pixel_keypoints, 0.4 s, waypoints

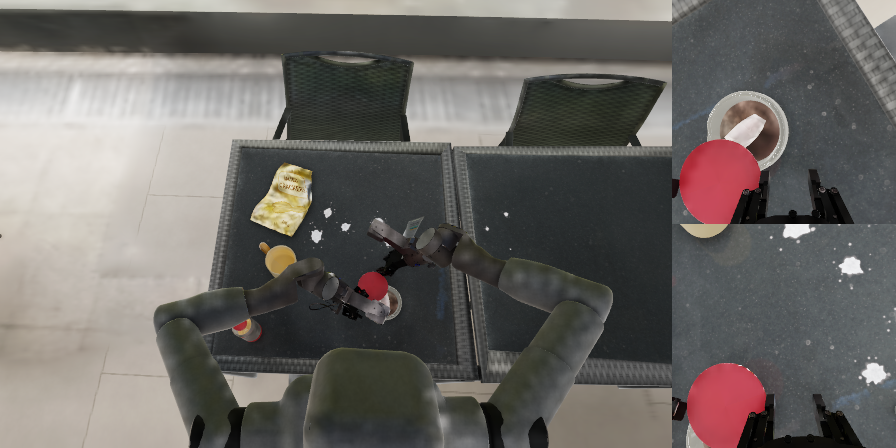R 144 122 1201, -41 26 88, 49 -74 45, 37. L 75 243 1154, 44 44 78, -48 85 -21, 38. Camera 1231, -2 -39 -92

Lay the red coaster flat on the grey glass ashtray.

R579563487550587485560560490 L519619487531651488542619489
